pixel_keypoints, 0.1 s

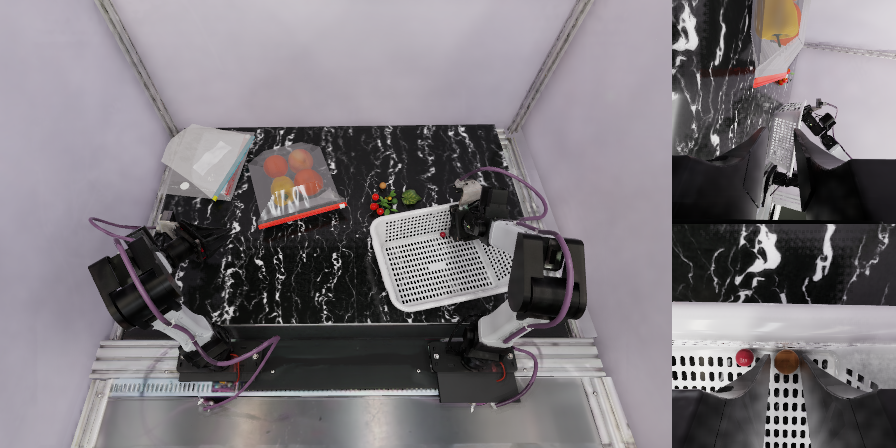R 346 17 1053, -15 -14 98, 97 -21 12, 27. L -297 26 970, 62 -53 58, 13 -66 -74, 26. Camera 948, -1 -51 -86

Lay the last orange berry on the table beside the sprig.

R642522501614512502626508501 L350554500387508503389522497
